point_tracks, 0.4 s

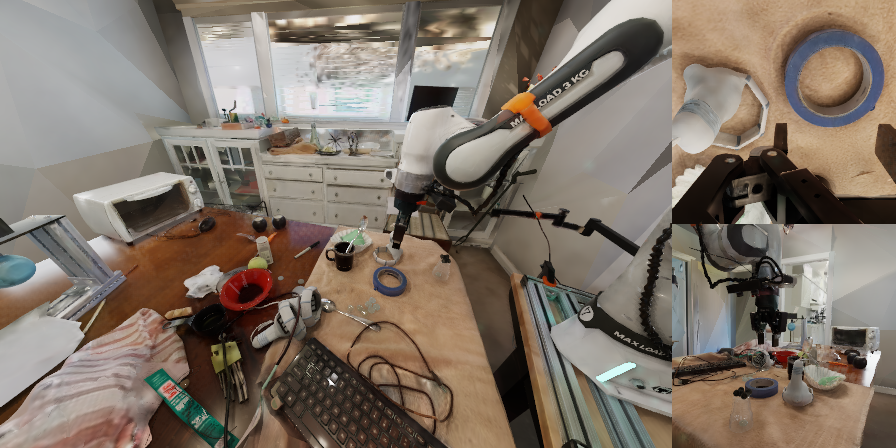R 186 49 593, -3 84 54, -42 48 -77, 56. Camera 518, 0 -85 -52
0: (407.1, 204.5, 0.529)
1: (400.1, 233.7, 0.623)
2: (395.6, 247.5, 0.564)

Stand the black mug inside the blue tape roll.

0: (354.4, 200.8, 0.553)
1: (356.9, 232.6, 0.632)
2: (348.0, 239.8, 0.598)
